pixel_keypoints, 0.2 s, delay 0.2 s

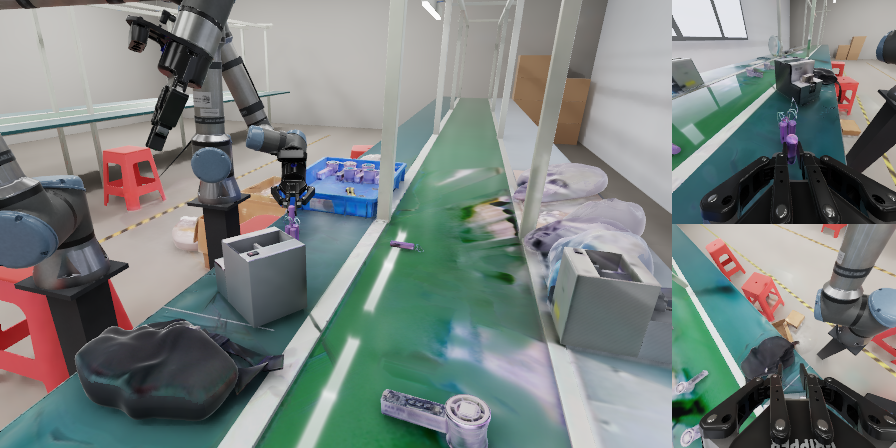R -305 -137 694, -35 94 -1, -51 -18 84, 31. L -126 -38 1174, 3 78 -62, -100 1 -3, 17. Camera 477, 1 -93 -36

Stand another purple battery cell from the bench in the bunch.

R346280500323379497319379503 L458449488452494488460494487
